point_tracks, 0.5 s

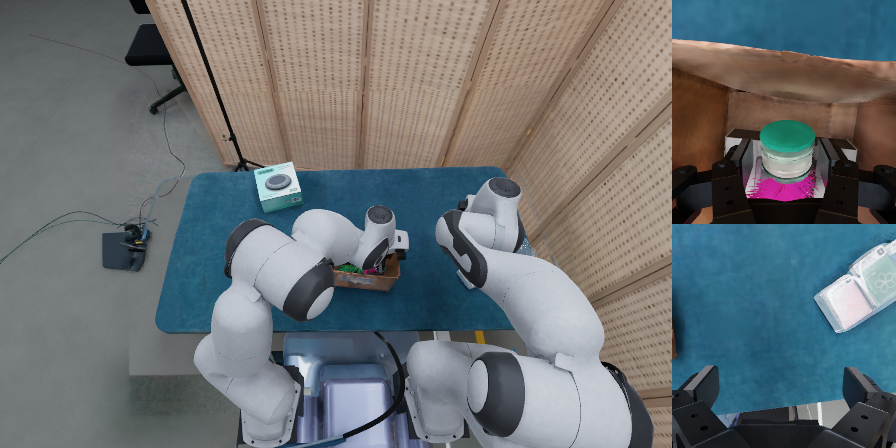R 381 85 1044, 2 51 86, 99 12 -9, 85. L 155 143 1211, 11 52 85, -3 86 -52, 46. Camera 1190, -2 -51 -86
0: (474.1, 232.6, 0.941)
1: (443.7, 249.9, 1.049)
2: (478.9, 254.2, 1.039)
10: (380.0, 249.0, 1.109)
11: (380.2, 273.1, 1.194)
12: (379.6, 256.0, 1.228)

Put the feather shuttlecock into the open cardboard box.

0: (474.1, 232.6, 0.941)
1: (443.7, 249.9, 1.049)
2: (479.0, 254.2, 1.039)
10: (379.9, 247.7, 1.100)
11: (380.1, 272.1, 1.185)
12: (379.5, 254.8, 1.219)
